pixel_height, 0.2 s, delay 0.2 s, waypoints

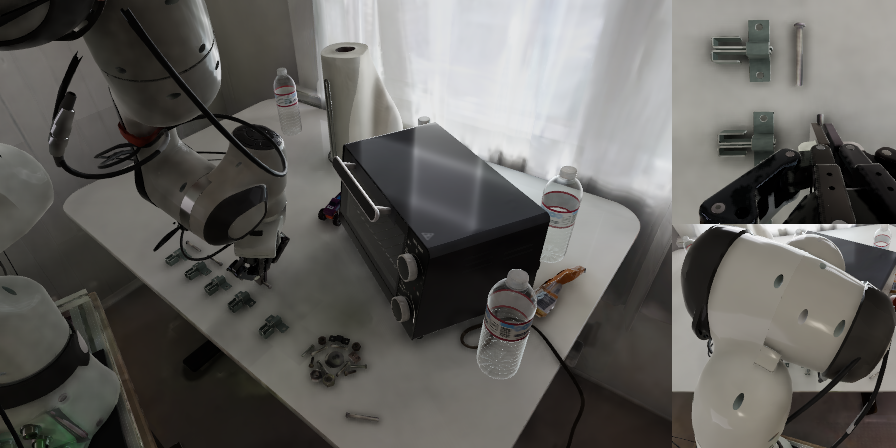R -202 624 636, -20 96 17, 67 0 74, 5. Camera 647, -5 62 78, 100 9 0

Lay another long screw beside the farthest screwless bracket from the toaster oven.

R258280020500500500495
